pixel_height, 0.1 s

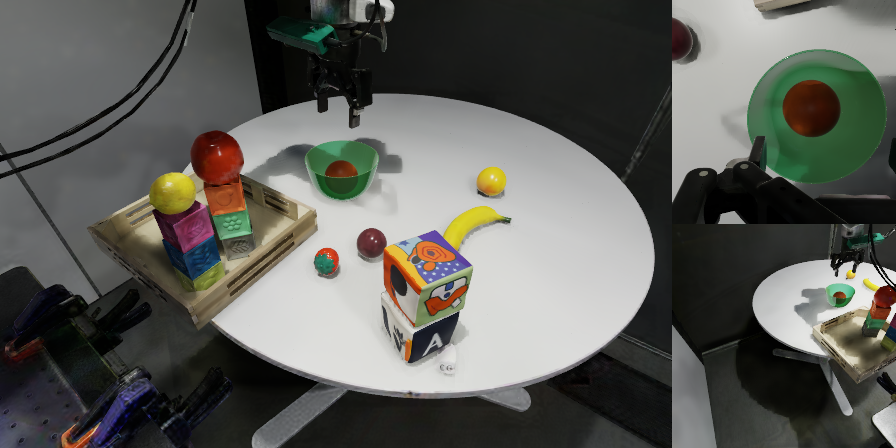R -5 315 677, -3 100 -3, -64 1 77, 88. Camera 487, -2 65 76, 100 3 0

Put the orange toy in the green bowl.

R339120171500500499499
